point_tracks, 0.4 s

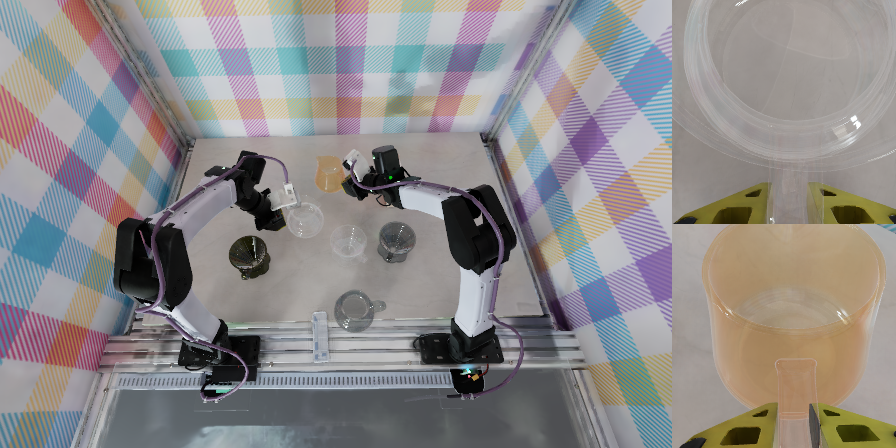R 32 -129 930, -66 -16 74, 61 -69 40, 13. L -155 -10 861, 40 35 85, 33 81 -49, 14. Camera 854, -1 -50 -87
0: (376.2, 184.0, 0.841)
1: (343.3, 185.2, 0.923)
2: (349.8, 178.3, 0.936)
10: (254.8, 203.2, 0.759)
11: (282.9, 225.3, 0.852)
12: (279.9, 215.6, 0.869)

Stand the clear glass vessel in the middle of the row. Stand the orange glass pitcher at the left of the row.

0: (371.4, 184.2, 0.837)
1: (340.8, 183.1, 0.923)
2: (345.0, 179.1, 0.931)
10: (237.9, 196.5, 0.723)
11: (268.5, 216.6, 0.822)
12: (266.1, 211.1, 0.832)
